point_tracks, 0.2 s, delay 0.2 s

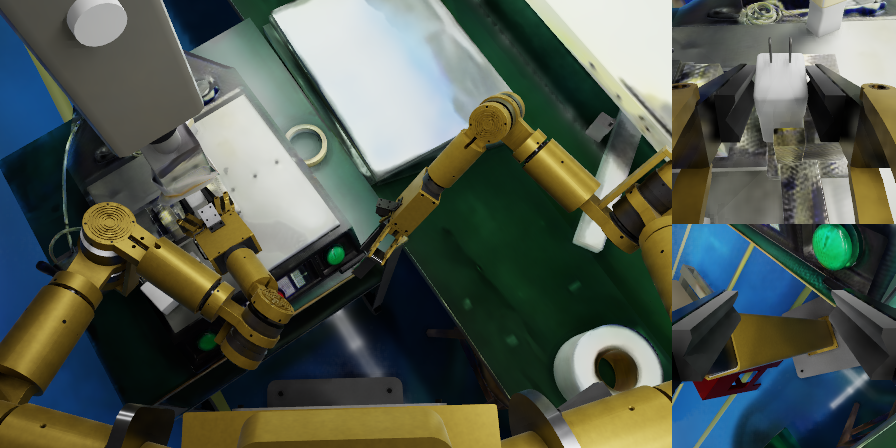R 52 69 1187, -51 61 61, 25 -58 78, 61. L -268 -49 1166, -47 -45 76, 83 -52 21, 33. Camera 1337, 0 -32 -95
0: (397.9, 221.9, 1.114)
1: (358.2, 273.1, 1.155)
2: (367.0, 247.2, 1.218)
10: (215.7, 226.6, 1.074)
11: (207.2, 191.3, 1.171)
12: (183.0, 205.5, 1.160)

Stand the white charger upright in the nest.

0: (397.9, 221.9, 1.114)
1: (358.1, 273.4, 1.155)
2: (367.1, 246.9, 1.219)
10: (216.4, 226.8, 1.076)
11: (211.7, 189.1, 1.174)
12: (179.6, 207.9, 1.159)
